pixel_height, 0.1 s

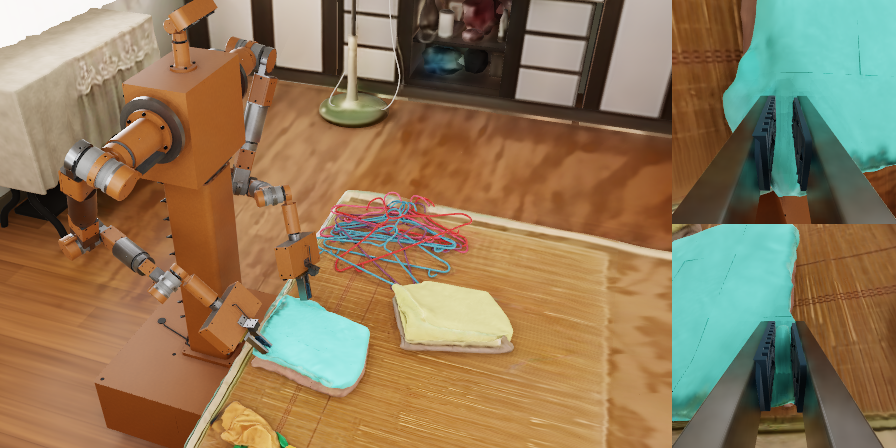R -181 1250 1280, 68 72 -14, -37 18 -91, 9. L -84 1252 1485, 17 91 -38, -43 -28 -86, 10. Camera 1350, 0 56 83, 100 0 0

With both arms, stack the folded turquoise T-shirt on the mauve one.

R264347100500500500498 L305295098500500500498
